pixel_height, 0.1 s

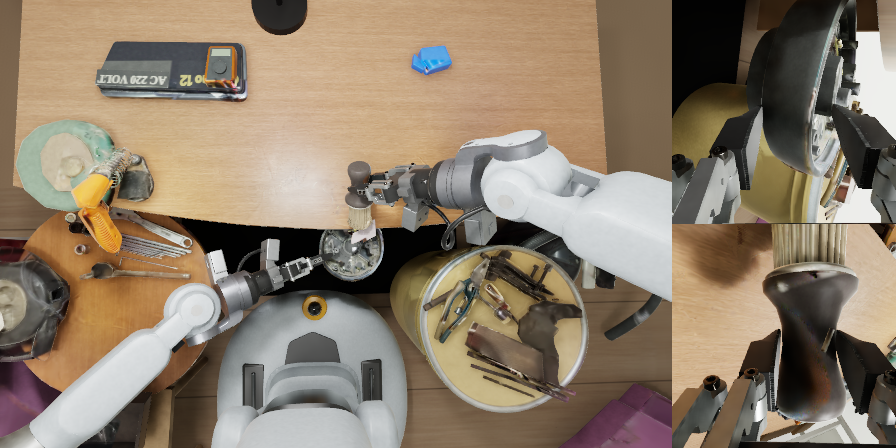R 75 626 117, -61 78 13, -70 -46 -54, 36. L 11 763 -24, 83 47 32, 44 -88 17, 47. Camera 871, 5 100 7, 100 -5 0

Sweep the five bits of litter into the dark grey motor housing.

R358196246499500500464 L324257108500500500456
